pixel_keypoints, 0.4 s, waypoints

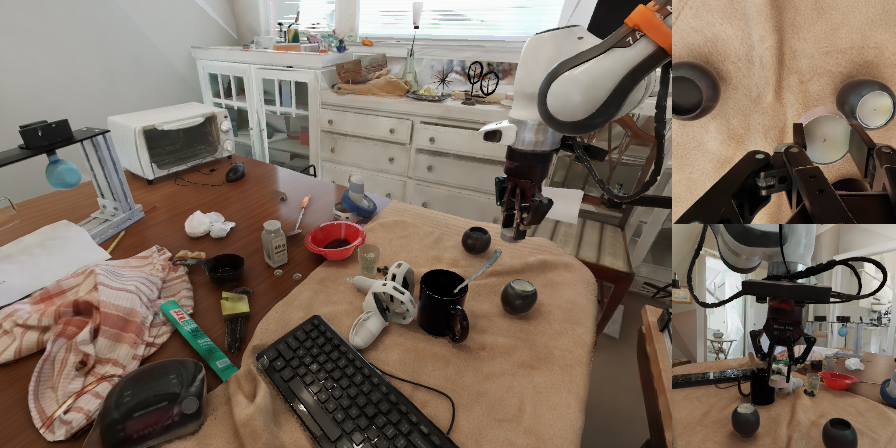R 349 11 691, 4 88 47, 16 46 -88, 37. Camera 503, 0 -86 -51

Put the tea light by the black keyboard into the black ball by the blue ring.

R651398666642473621648477670
